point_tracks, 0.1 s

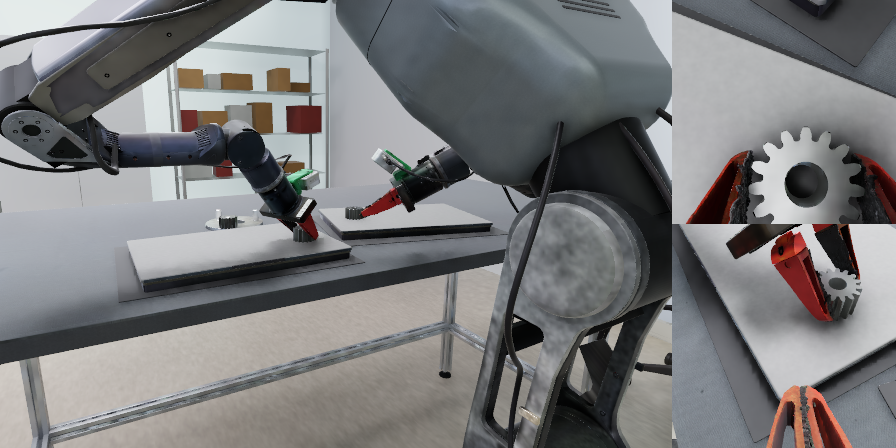R 60 -20 810, -87 47 13, 2 -23 97, 0. L -62 18 862, 39 63 67, 78 15 -60, 42. Camera 254, 0 -97 -23
0: (427.8, 181.6, 0.795)
1: (369.0, 214.3, 0.801)
2: (368.4, 212.0, 0.820)
10: (274.0, 191.1, 0.782)
11: (316.0, 235.9, 0.843)
12: (292.4, 230.8, 0.881)

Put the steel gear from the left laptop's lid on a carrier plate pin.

10: (270.7, 174.4, 0.775)
11: (311.1, 218.6, 0.843)
12: (293.4, 214.2, 0.873)
